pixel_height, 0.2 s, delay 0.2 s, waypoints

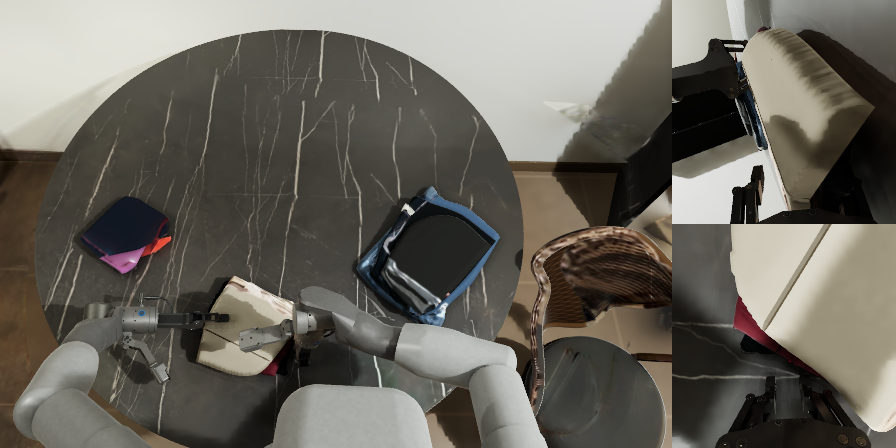R -64 1226 314, -16 99 -2, -16 -1 99, 23. L -241 1190 380, 94 33 11, -35 93 12, 59. Camera 1240, 2 88 47, 100 -2 0

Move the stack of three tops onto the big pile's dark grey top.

R299354014500500500501 L222320050499498498487
